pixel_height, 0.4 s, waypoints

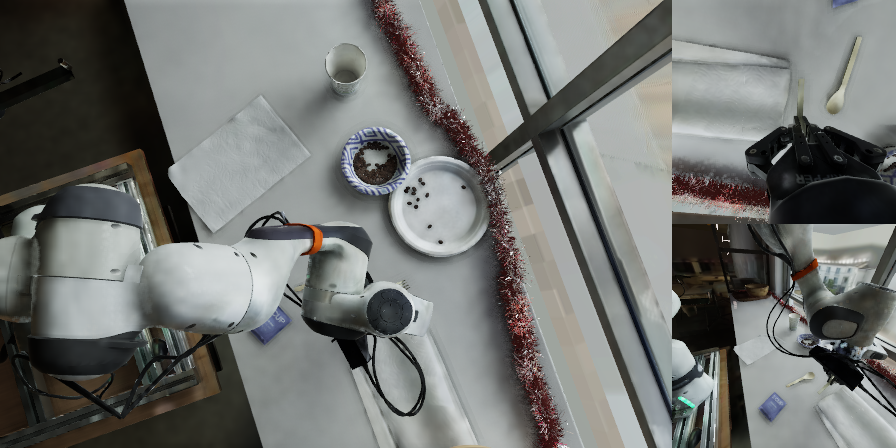R 79 1195 -39, 1 100 1, -49 0 87, 10. Camera 1255, 0 99 10, 100 0 0

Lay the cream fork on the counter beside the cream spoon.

R330240063499512502490
